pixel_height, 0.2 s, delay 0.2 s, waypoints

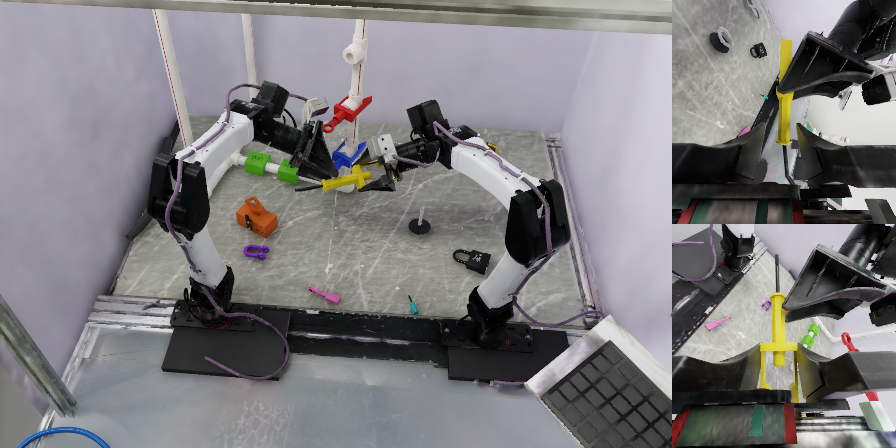R 45 894 958, -93 36 -7, -27 -54 80, 52. L -19 886 962, 91 38 -14, 27 -83 -49, 50. Camera 1165, -1 74 68, 100 1 0

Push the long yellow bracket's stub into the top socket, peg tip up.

R360177272500501500459 L331174283498503498500
